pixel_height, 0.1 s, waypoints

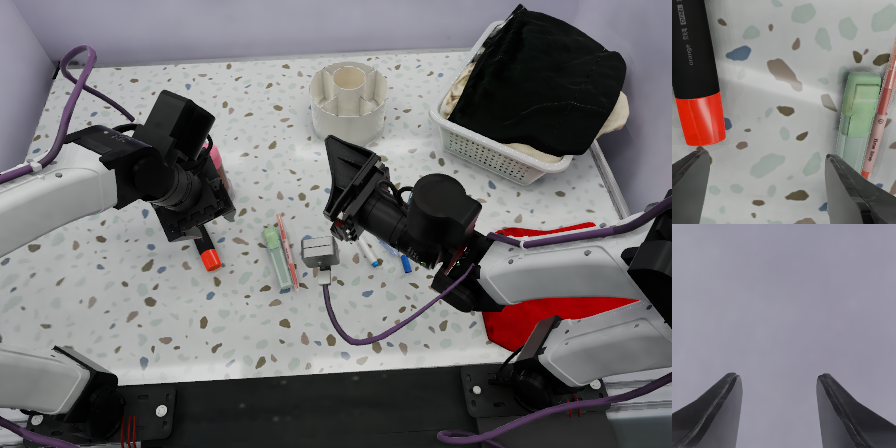R -10 500 417, -79 0 61, -14 -97 -17, 35. L -199 619 386, 1 90 44, 90 -20 39, 51. Camera 718, -1 85 52, 100 1 0

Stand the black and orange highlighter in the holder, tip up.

R332154218500500499499 L209226087499493499501
